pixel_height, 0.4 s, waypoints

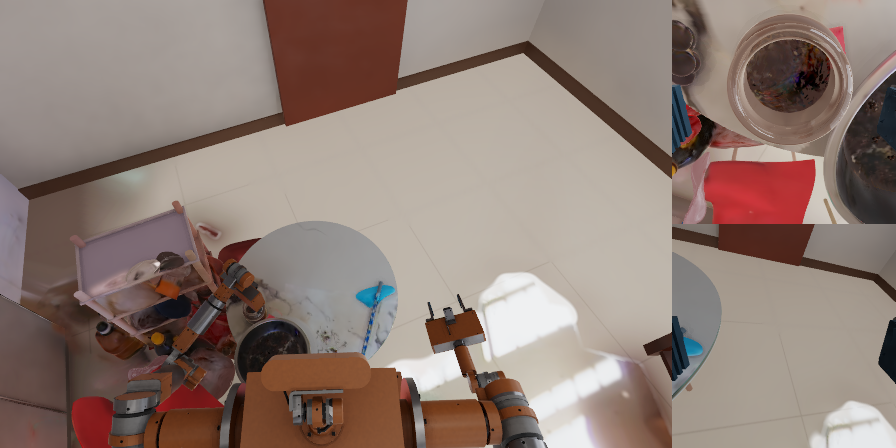R 328 1212 481, -5 35 93, 95 -29 16, 88. L -349 1327 538, -1 100 0, 79 1 -62, 88. Camera 1470, -2 83 55, 100 2 0

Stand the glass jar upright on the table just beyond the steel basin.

L252306109499499499500
